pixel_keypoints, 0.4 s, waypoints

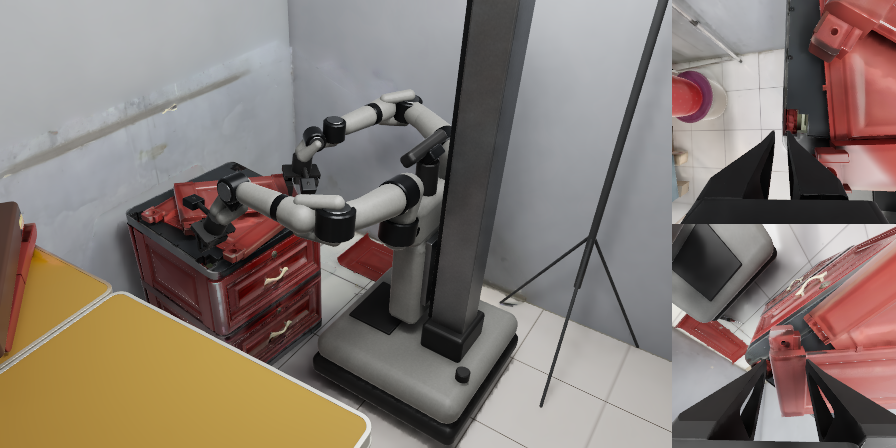R -109 -81 1738, -12 81 57, -96 5 -27, 47. L -349 62 1557, -44 61 66, 62 -33 72, 15. Camera 1483, 0 -83 -56

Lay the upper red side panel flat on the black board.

R468412493477461498453465495 L383493500375530502363539498
